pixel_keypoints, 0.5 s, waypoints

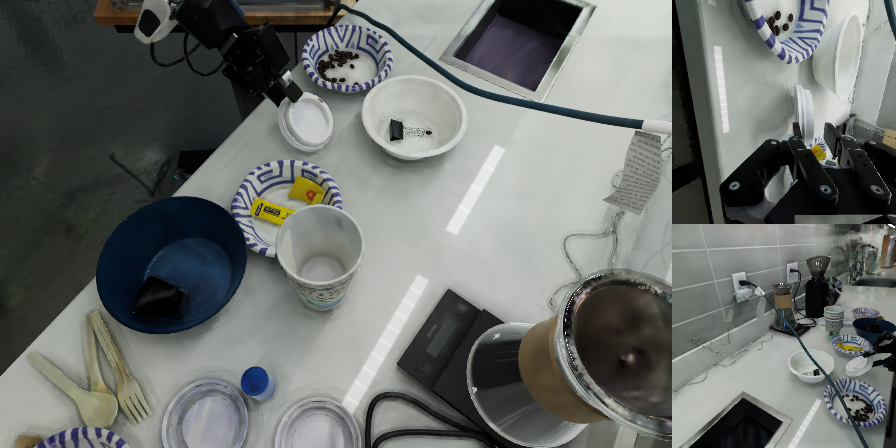R -70 -184 622, 67 65 37, 53 -7 -84, 34. Camera 540, 0 -46 -89

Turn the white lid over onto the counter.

R394189453431311494458301506
